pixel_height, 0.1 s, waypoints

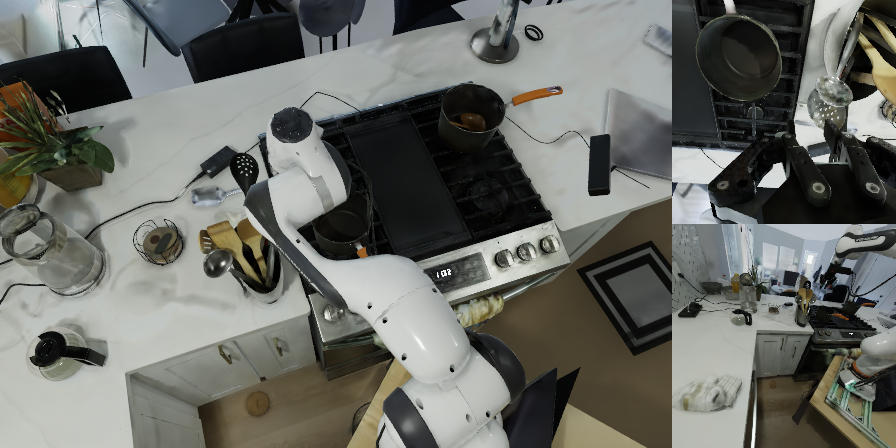R -103 911 566, -9 96 25, -92 2 -39, 35. Camera 1236, 0 89 46, 100 0 0

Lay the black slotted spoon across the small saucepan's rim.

R262188316507523507499
